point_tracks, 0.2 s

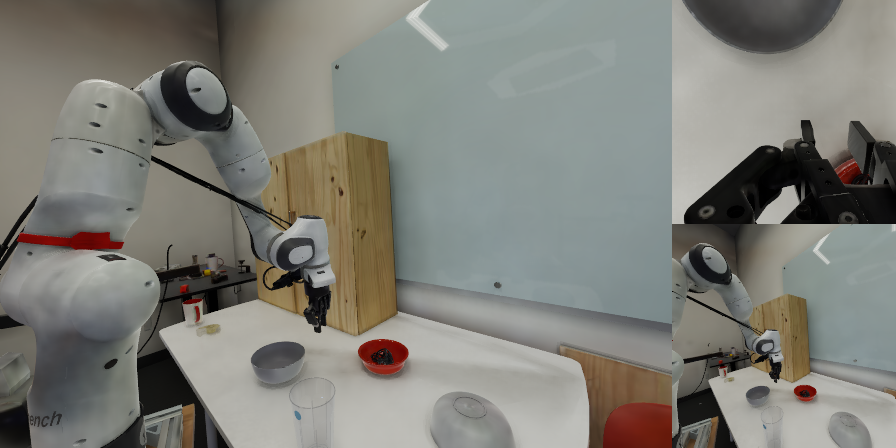R -48 313 833, 7 97 24, 40 -25 88, 32. Camera 511, -6 -100 -5
0: (317.0, 290.1, 0.803)
1: (316.7, 330.4, 0.810)
2: (324.2, 320.7, 0.855)

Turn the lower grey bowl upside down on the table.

0: (311.0, 288.5, 0.838)
1: (308.8, 328.4, 0.833)
2: (317.5, 320.6, 0.879)
